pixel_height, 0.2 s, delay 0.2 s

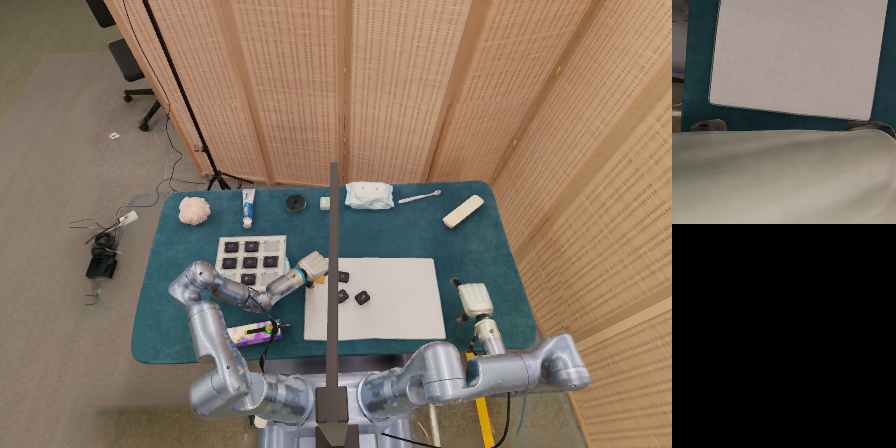R 370 1145 429, -39 90 22, -12 -29 95, 103, tips -24 69 138, -34 157 144, -32 80 87, -47 77 77, -62 78 66. L -72 1193 526, 9 99 -9, 72 0 69, 48, tips 1 86 125, 17 130 143, 24 77 98, 36 78 78, 52 78 69. Camera 1287, -1 85 53, 100 1 0

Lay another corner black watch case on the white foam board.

R457301142500500500501i500500500 L303269128501482499497
